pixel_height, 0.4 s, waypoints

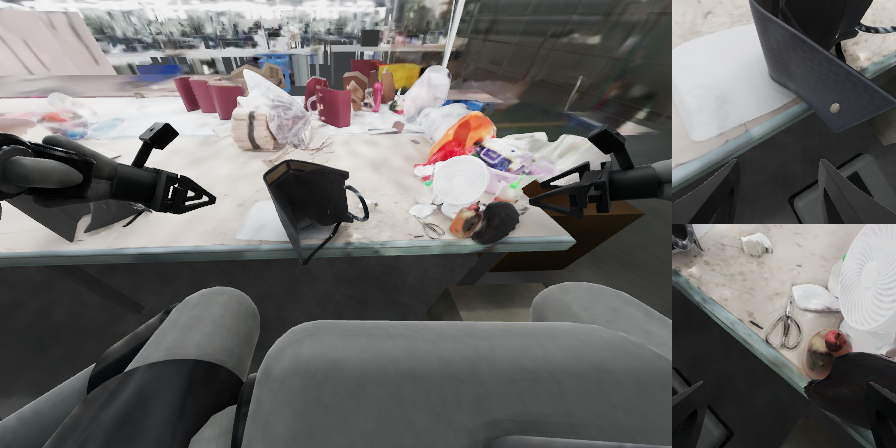R 457 271 363, -53 61 58, 74 0 67, 89. L -274 261 333, 44 69 58, 86 -14 -49, 45. Base. Camera 532, 0 71 70, 100 0 0

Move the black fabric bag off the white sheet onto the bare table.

R542193261499500500499 L203197271500501501499 B519496497
